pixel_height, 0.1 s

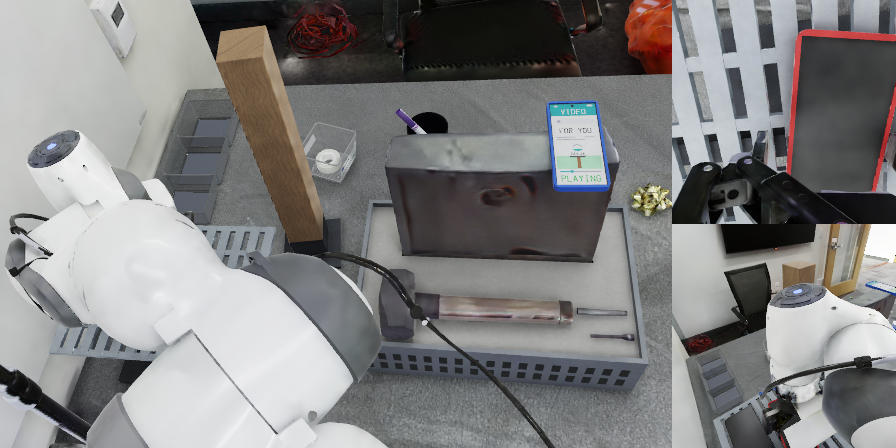R -424 851 501, 0 100 -1, -96 0 27, 87. Camera 1066, -13 81 57, 99 16 0

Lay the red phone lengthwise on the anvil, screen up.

R164282211501504500499
